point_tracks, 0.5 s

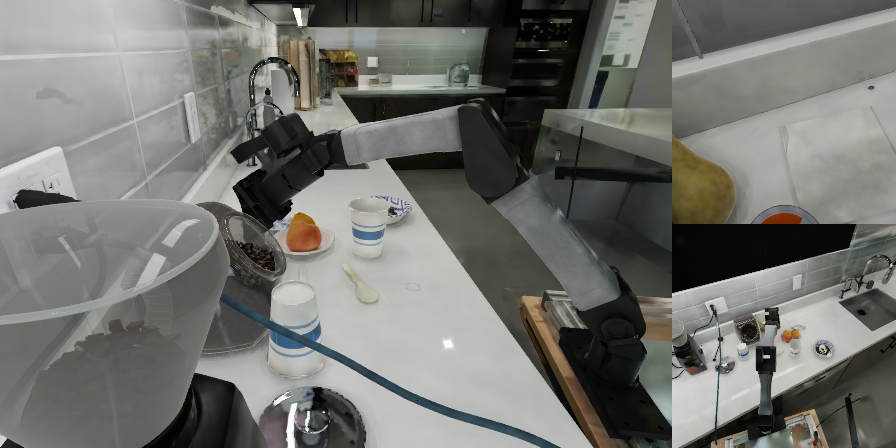R -161 17 770, -77 46 44, 27 -39 88, 45. Camera 420, 0 -91 -42
0: (298.7, 203.2, 0.717)
1: (247.1, 239.5, 0.741)
2: (262.1, 226.0, 0.799)

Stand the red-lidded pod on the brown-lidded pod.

0: (299.9, 208.9, 0.721)
1: (253.6, 239.8, 0.765)
2: (258.0, 235.5, 0.782)
